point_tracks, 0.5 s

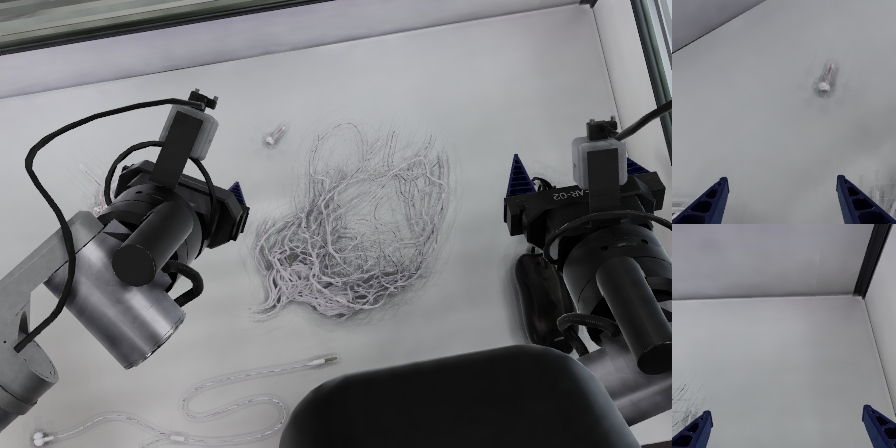R 223 -69 1010, -14 -69 71, 98 -17 3, 83. L -135 -50 1059, 19 -39 90, 93 35 -5, 60. Camera 1122, 0 -17 -99
0: (599.1, 238.2, 0.924)
1: (509.1, 163.3, 1.008)
2: (609.8, 145.7, 1.012)
10: (167.7, 221.6, 0.951)
11: (242.8, 190.1, 1.057)
12: (171.7, 163.2, 1.061)

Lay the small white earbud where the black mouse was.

0: (599.3, 238.2, 0.925)
1: (508.8, 163.5, 1.008)
2: (610.1, 145.6, 1.012)
10: (178.2, 255.5, 0.927)
11: (239.2, 197.4, 1.035)
12: (141.8, 202.5, 1.034)
